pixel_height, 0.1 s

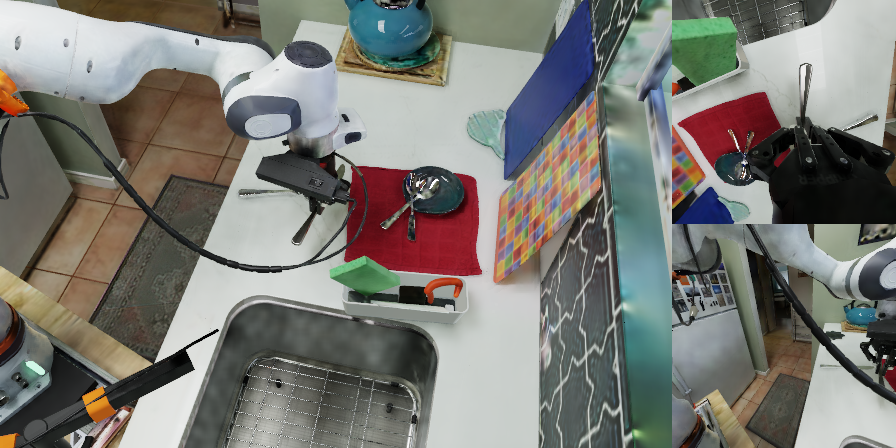R -24 875 695, 2 100 -3, -91 4 42, 12. Camera 958, 1 80 60, 100 -1 0

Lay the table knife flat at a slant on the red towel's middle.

R341200080502491503488
